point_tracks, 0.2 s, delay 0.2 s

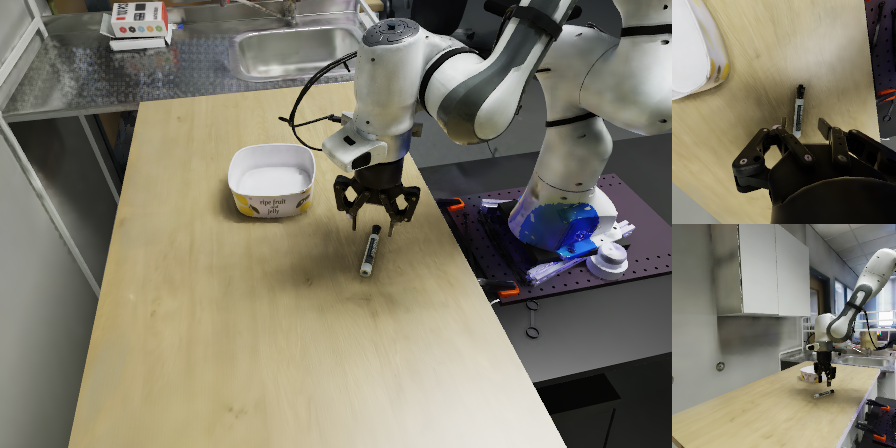R 65 6 817, -1 72 69, 97 16 -15, 60. Camera 639, 0 -72 -70
0: (378.1, 173.1, 0.734)
1: (350.6, 223.7, 0.823)
2: (395.5, 231.1, 0.810)

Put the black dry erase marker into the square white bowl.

0: (373.3, 197.9, 0.767)
1: (349.5, 244.1, 0.857)
2: (390.3, 250.9, 0.844)
